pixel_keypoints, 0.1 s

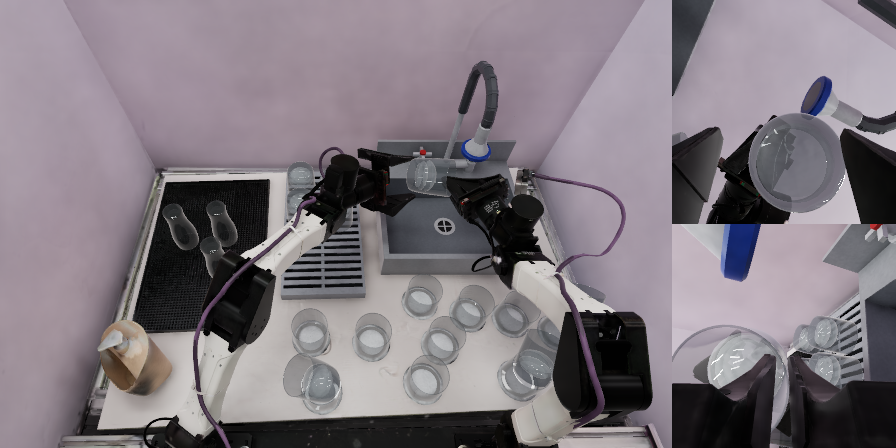R 251 -92 888, -34 -75 56, 31 47 83, 8. L 160 -106 913, 78 -36 51, -10 -88 -46, 85. Camera 934, 1 -57 -82

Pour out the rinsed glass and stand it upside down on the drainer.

R642499499613434503613441495 L539451482578391479580457481
